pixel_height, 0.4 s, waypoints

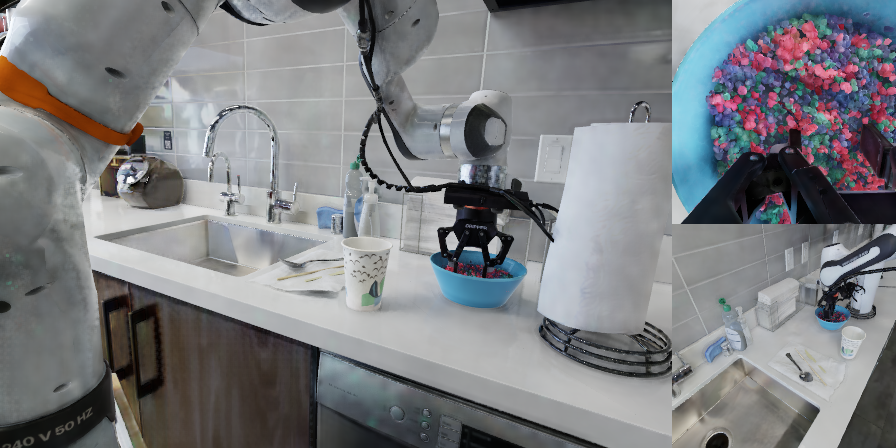R 269 260 714, -3 99 -10, -94 0 34, 48. Camera 294, 1 22 98, 100 -3 0

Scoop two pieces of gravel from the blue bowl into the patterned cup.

R468278034500500500495
